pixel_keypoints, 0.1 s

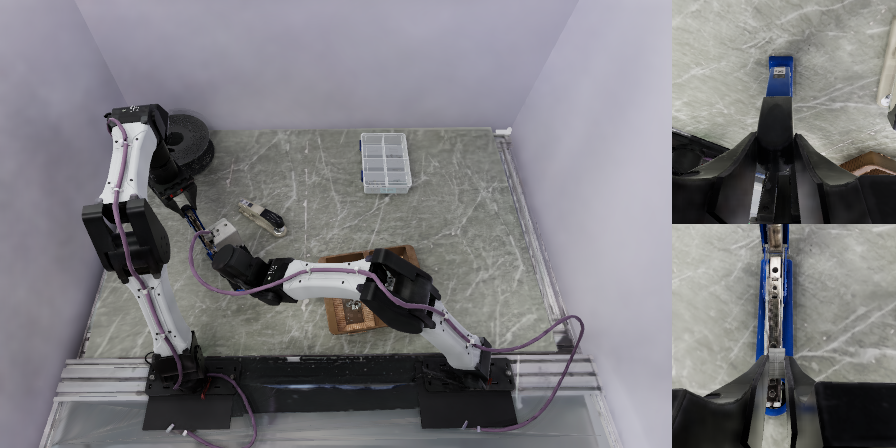R -250 103 978, -58 -24 78, 72 -58 37, 12. L -352 -37 955, -1 54 84, 74 -56 37, 28. Camera 962, 2 -52 -86

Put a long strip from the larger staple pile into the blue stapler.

R418590500393568502400560498 L334427500358470498344483502
